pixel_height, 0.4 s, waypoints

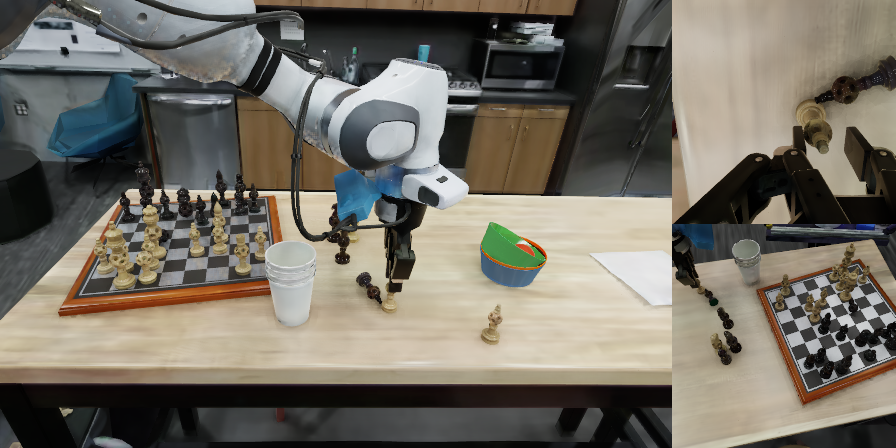R 108 421 560, -1 100 -1, -2 1 100, 35. Camera 481, 1 49 87, 100 -3 0

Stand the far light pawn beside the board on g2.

R391287044502500499501
